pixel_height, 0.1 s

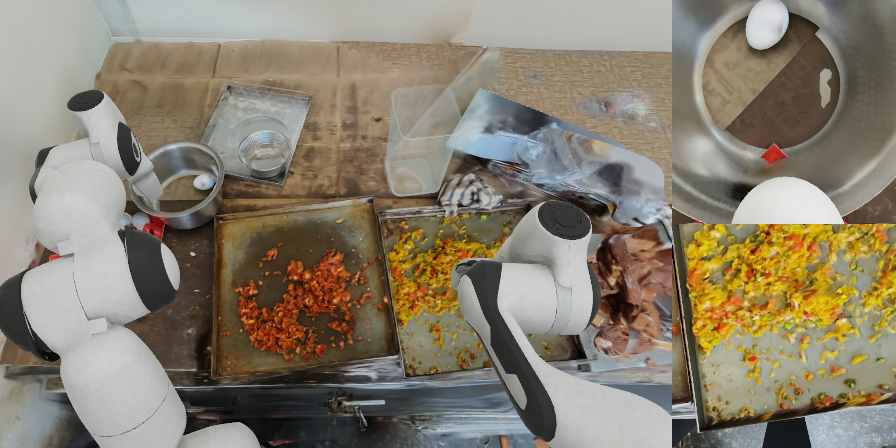R 299 844 316, -1 100 1, 100 1 -4, 78. L -483 957 639, 0 100 0, 70 0 -71, 43. Camera 1164, -1 88 48, 100 1 0

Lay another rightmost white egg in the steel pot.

L142182205500500500498
